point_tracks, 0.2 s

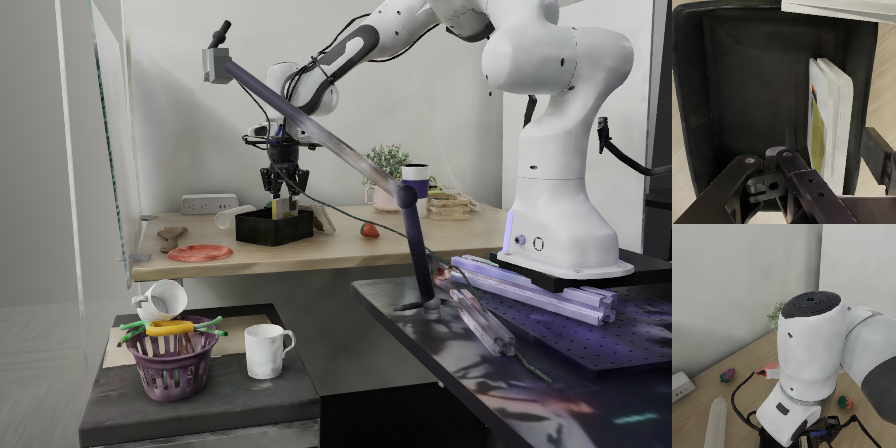R -128 -47 1470, 0 98 17, 83 10 -55, 49. Camera 306, 0 -98 -18
0: (284.6, 157.7, 1.449)
1: (275.0, 204.3, 1.489)
2: (296.2, 206.4, 1.451)

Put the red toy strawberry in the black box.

0: (285.1, 151.5, 1.446)
1: (275.6, 198.4, 1.486)
2: (296.8, 200.3, 1.448)
